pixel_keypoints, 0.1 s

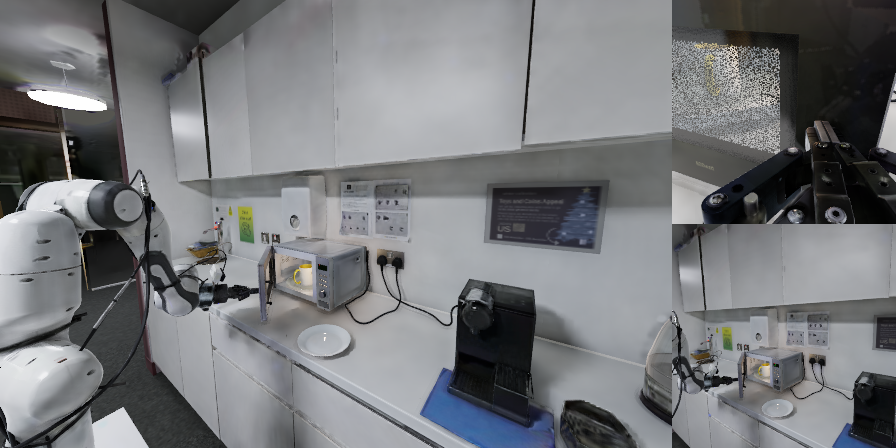R -333 279 1033, 85 6 53, 52 10 -85, 0. Camera 540, -2 -99 -13

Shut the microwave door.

R400601500429596498431597506
